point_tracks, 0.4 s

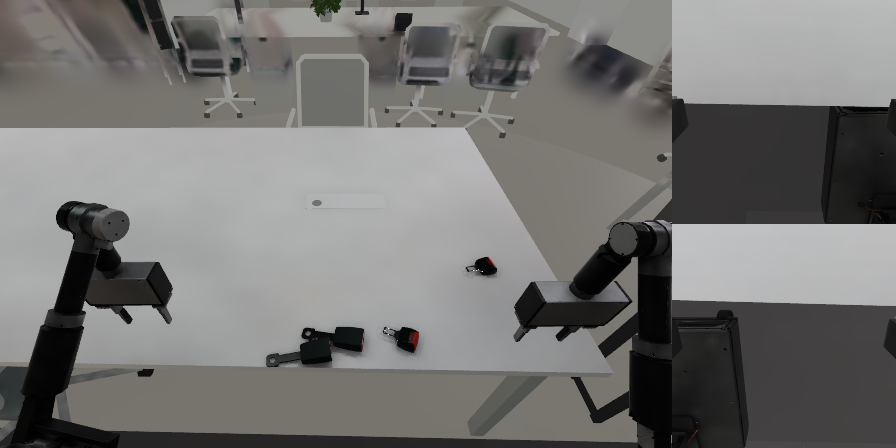R 424 233 665, 0 72 69, 100 -1 1, 82. L -419 210 711, 1 76 65, 100 -1 -1, 82. Base. Camera 761, -1 -73 -68
0: (568.9, 304.2, 0.582)
1: (515.4, 336.1, 0.665)
2: (564.1, 335.6, 0.666)
10: (123.7, 284.2, 0.633)
11: (170.5, 318.3, 0.710)
12: (124.9, 318.5, 0.711)
base: (0.000, 0.000, 0.000)

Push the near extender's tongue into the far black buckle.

10: (123.7, 284.2, 0.633)
11: (170.5, 318.3, 0.711)
12: (124.9, 318.5, 0.711)
base: (0.019, -0.003, 0.000)
